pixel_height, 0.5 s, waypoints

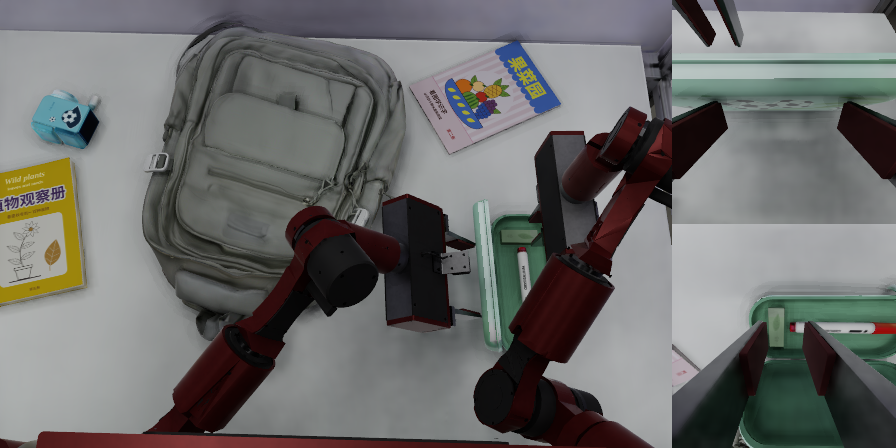R 288 893 322, 0 100 1, 1 1 -100, 29. L 177 891 248, 71 71 1, 1 1 -100, 92. Camera 969, 0 94 35, 100 0 0

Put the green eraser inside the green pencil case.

R575302045505495501499 L466280079500500500499
